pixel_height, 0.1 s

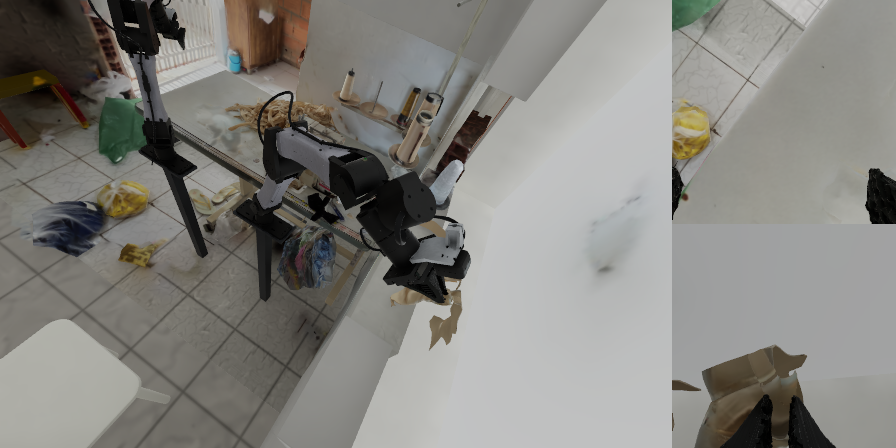R 264 402 181, 73 42 -54, -59 1 -80, 10. L -575 581 1263, -4 91 41, 100 0 10, 90. Camera 798, 16 78 60, 98 -20 0

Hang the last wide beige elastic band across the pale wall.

R438301377503497504490 L171045217500500500501
